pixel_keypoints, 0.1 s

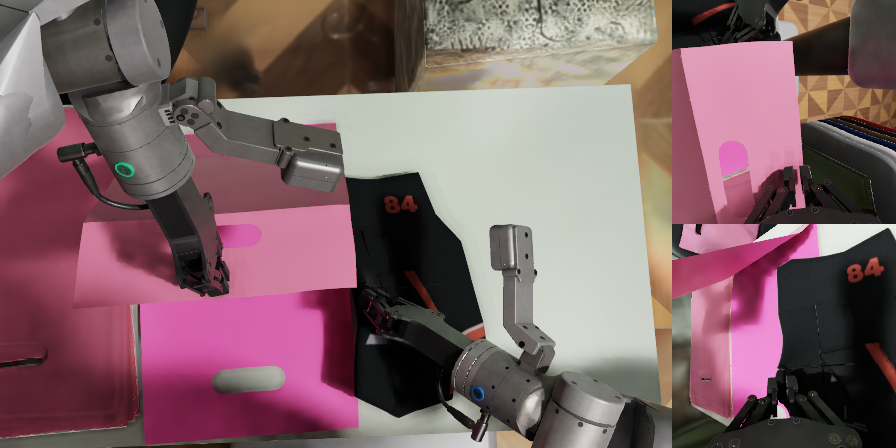R 39 79 880, -66 -37 66, 68 7 73, 9. L -101 49 711, 20 63 75, 7 75 -66, 7. Camera 985, 0 -21 -98

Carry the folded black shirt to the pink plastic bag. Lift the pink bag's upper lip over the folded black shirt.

R599695494505614491517614485 L334446500383599503384571497
